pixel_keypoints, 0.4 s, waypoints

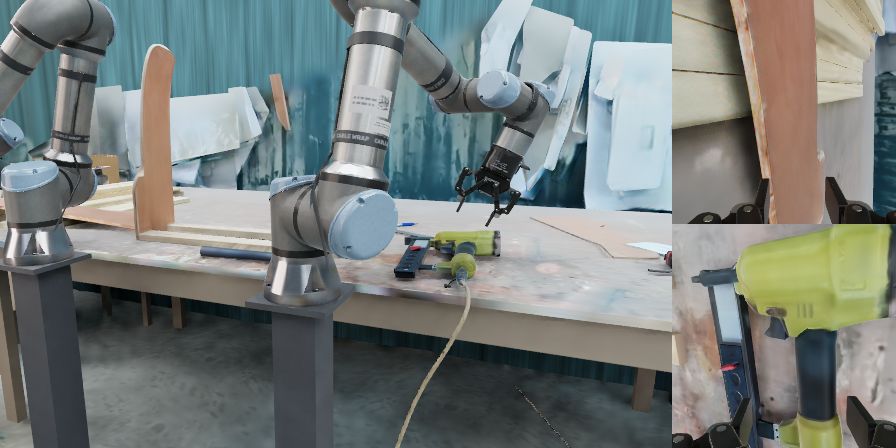R 321 -16 1156, -41 88 22, 86 46 -23, 71. L -880 -74 1536, 34 35 87, 23 -93 29, 43. Camera 328, 0 -98 -20

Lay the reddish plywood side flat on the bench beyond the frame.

R672427495627480492664510496 L186440500224453499218476501
